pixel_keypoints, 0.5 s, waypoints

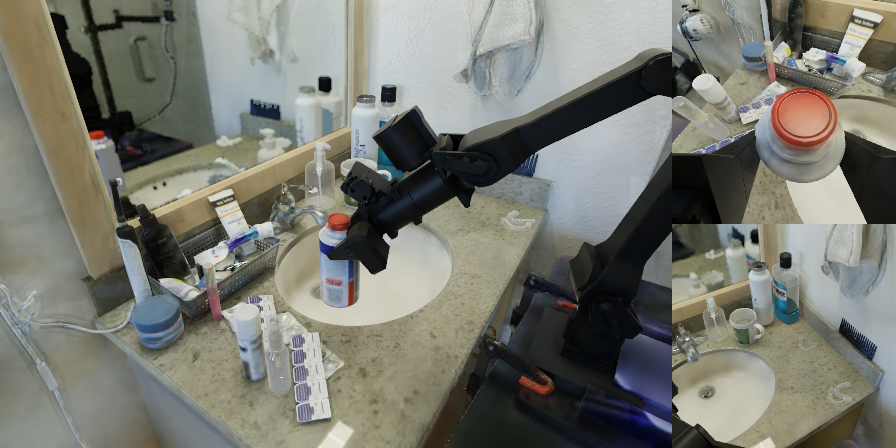R 5 31 620, -74 48 47, 21 -49 84, 53. Camera 496, 0 -86 -51

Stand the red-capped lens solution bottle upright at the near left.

R601568336530680293520627300
